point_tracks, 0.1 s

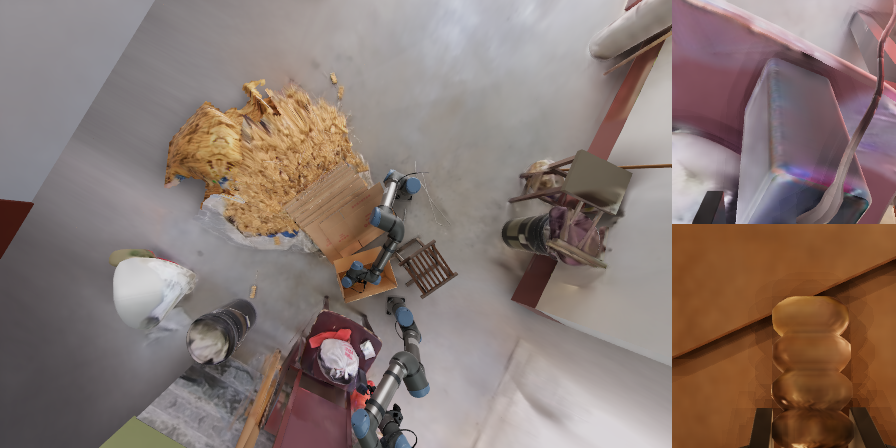R 231 382 1657, 53 -7 85, -7 99 13, 32. L 171 911 1086, -30 5 95, -10 99 -9, 72. Camera 1701, 0 -4 -100
0: (357.8, 274.8, 1.556)
1: (364.5, 267.6, 1.654)
2: (364.0, 273.8, 1.661)
10: (379.2, 412.6, 0.972)
11: (367.1, 403.1, 1.082)
12: (368.6, 384.8, 1.090)

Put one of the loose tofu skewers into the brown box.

0: (357.9, 274.9, 1.555)
1: (364.6, 267.2, 1.653)
2: (364.0, 274.3, 1.660)
